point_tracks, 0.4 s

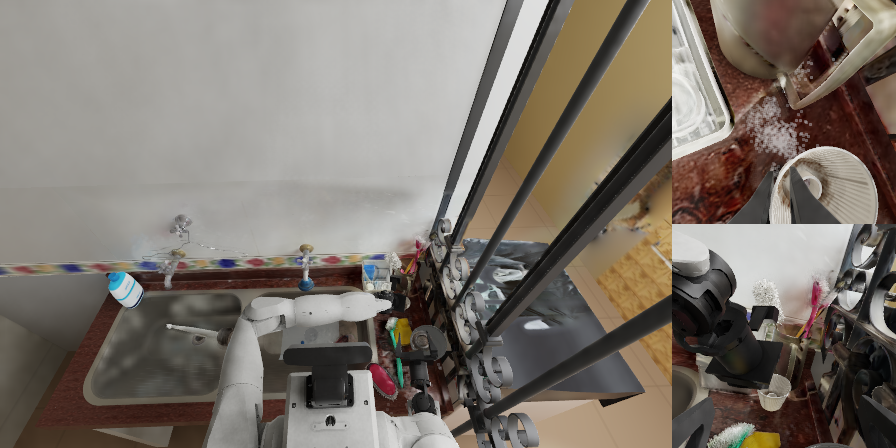R 268 387 1023, 2 -77 63, 97 -13 -19, 89. L 262 325 1254, 42 19 89, 89 10 -45, 10. Camera 1220, -2 -68 -73
0: (418.9, 373.5, 0.947)
1: (397.5, 336.5, 1.034)
2: (429.8, 334.7, 1.013)
10: (390.3, 301.8, 1.147)
11: (401.2, 301.3, 1.247)
12: (394.2, 299.8, 1.260)

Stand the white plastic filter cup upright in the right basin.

10: (388.7, 298.8, 1.127)
11: (398.6, 298.1, 1.229)
12: (393.9, 297.1, 1.238)
